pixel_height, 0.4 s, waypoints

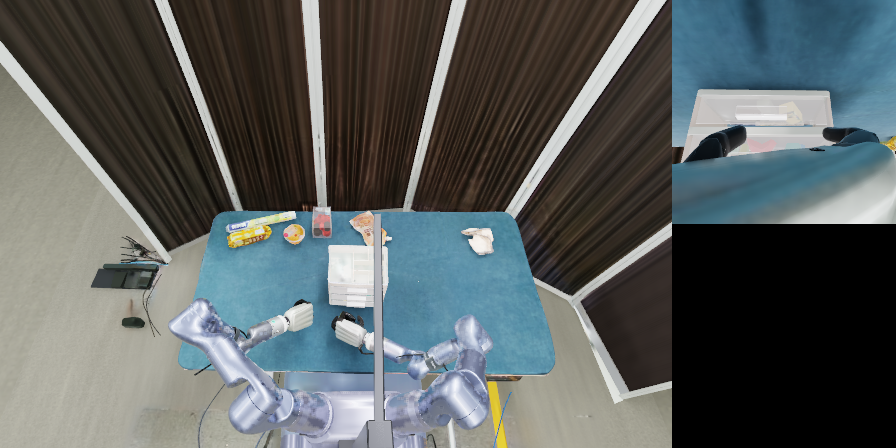R 30 1314 449, 2 69 72, -100 -1 3, 68, tips -5 84 128, -14 139 140, -22 85 85, -38 77 76, -54 79 68. L -157 1303 461, -28 86 43, 95 20 22, 50, tips -5 88 122, 8 128 143, 19 82 84, 31 76 70, 49 80 63. Camera 1411, -1 84 54, 100 1 0

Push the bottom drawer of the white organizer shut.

done
